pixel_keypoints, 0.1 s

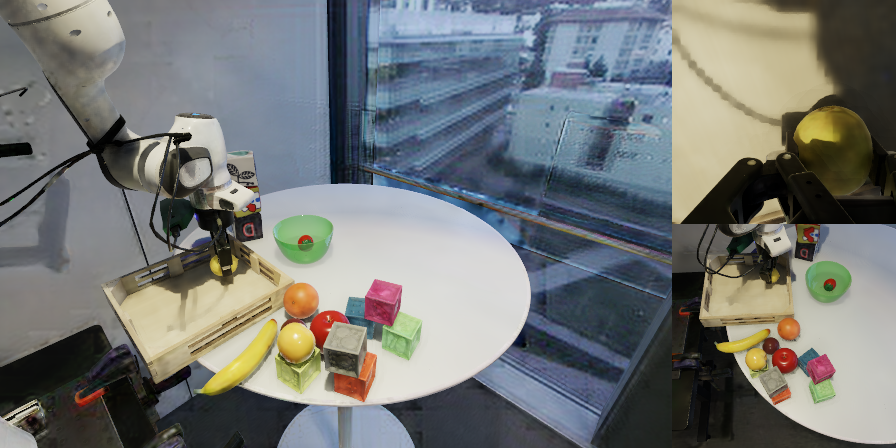R -261 99 814, -1 87 49, -43 -44 79, 48. Camera 510, -1 -88 -48

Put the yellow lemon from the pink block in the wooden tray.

R386497517398578503392549523
